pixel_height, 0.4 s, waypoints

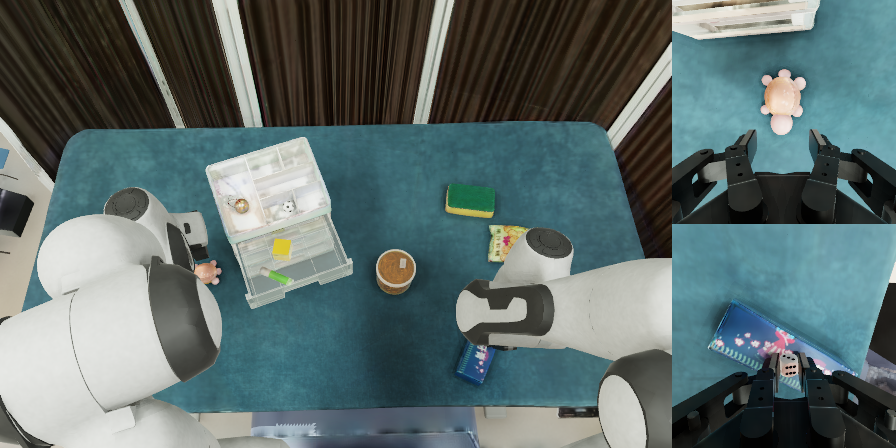R 283 1068 296, -7 98 -17, 12 -16 -98, 18. L -348 1038 437, -3 99 10, 29 11 -95, 50. Camera 1129, -2 89 46, 100 2 0

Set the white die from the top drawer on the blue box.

R490335067499500500516 L182267091500500500499
